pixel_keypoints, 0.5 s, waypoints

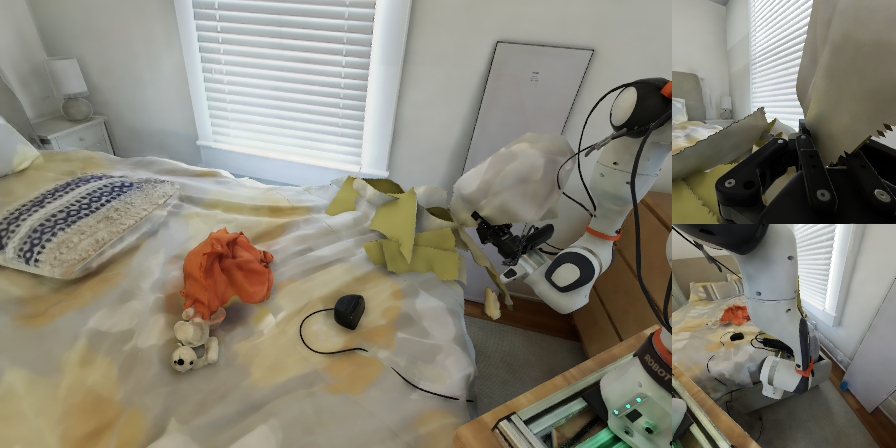R 426 -27 1058, -55 -71 44, 80 -30 52, 16. Camera 712, 4 -83 -56

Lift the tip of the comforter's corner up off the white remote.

R668537497634495497639491487
